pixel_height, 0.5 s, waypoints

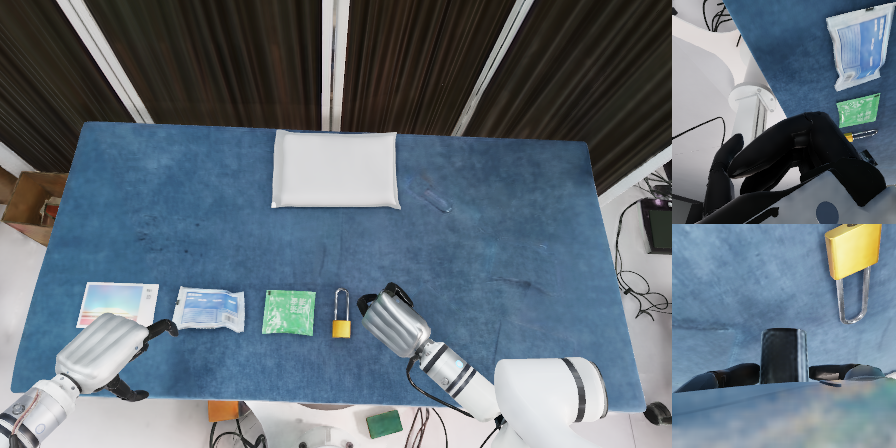R 119 832 188, -4 88 47, -91 -23 35, 36, tips -17 93 120, -31 124 141, -33 83 89, -45 83 72, -61 80 64. L -258 726 64, 47 87 -17, 35 -1 94, 87, tips 4 77 137, 15 150 145, 23 84 90, 37 81 75, 53 79 68. Camera 885, 3 92 38, 100 -3 0

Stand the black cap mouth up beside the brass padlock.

R381308052546470464464i500500500 L157363159500500500506i500500500
